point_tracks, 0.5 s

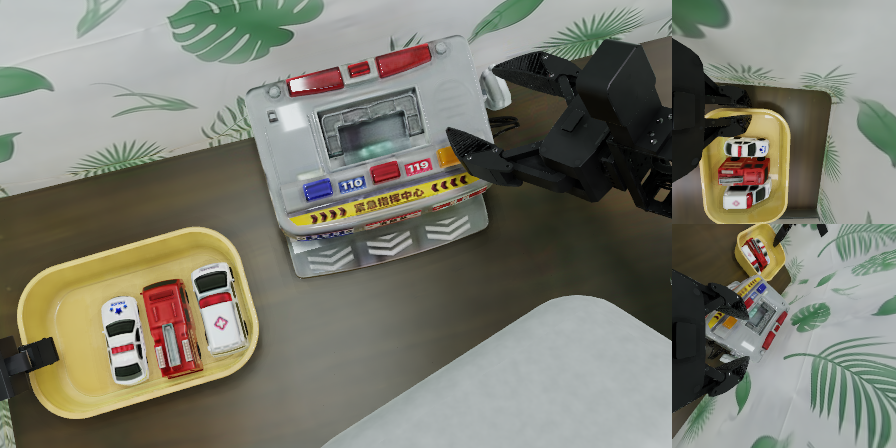R 131 -117 845, -63 -35 69, 61 -78 15, 71. L -324 141 959, 8 -2 100, 95 -31 -9, 10. Camera 1013, 0 -19 -98
0: (575.2, 137.4, 0.762)
1: (445.0, 138.2, 0.838)
2: (500.5, 65.6, 0.852)
10: (-15.0, 373.9, 0.840)
11: (50.9, 349.3, 0.958)
12: (25.3, 357.6, 0.961)

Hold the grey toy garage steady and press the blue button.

0: (575.3, 137.2, 0.762)
1: (467.1, 109.2, 0.843)
2: (479.2, 93.3, 0.846)
10: (-15.4, 374.1, 0.840)
11: (52.1, 349.0, 0.958)
12: (23.3, 358.3, 0.961)
